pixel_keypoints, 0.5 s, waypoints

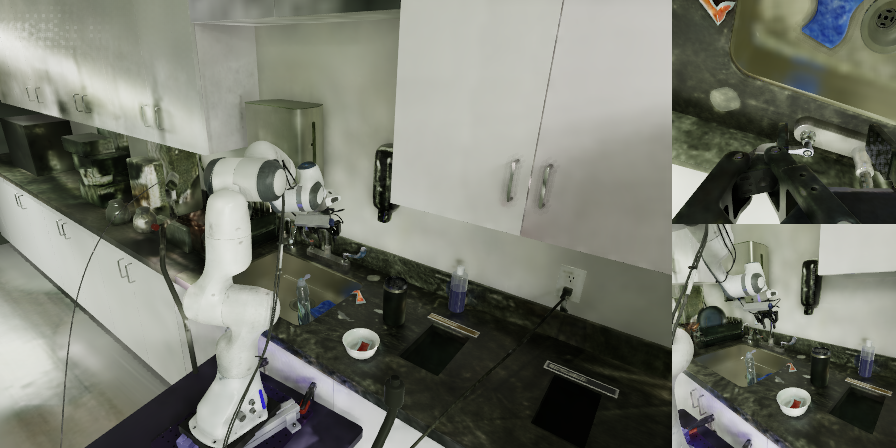R -32 64 1675, 21 78 59, -92 -6 40, 60. Camera 1048, 0 -92 -38

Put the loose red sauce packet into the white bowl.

R523536482534578475513579455
